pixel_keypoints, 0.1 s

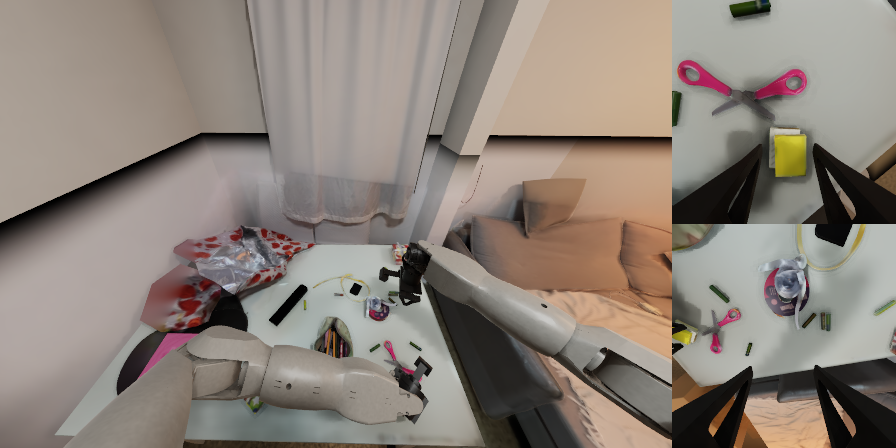R 254 258 730, 0 79 61, 24 -59 77, 72. L 208 519 608, 24 62 75, 67 45 -59, 58. Base. Camera 813, 0 -79 -61

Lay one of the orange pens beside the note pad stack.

R576573500569623494568587506 L567754500580774495555734504 B500500500
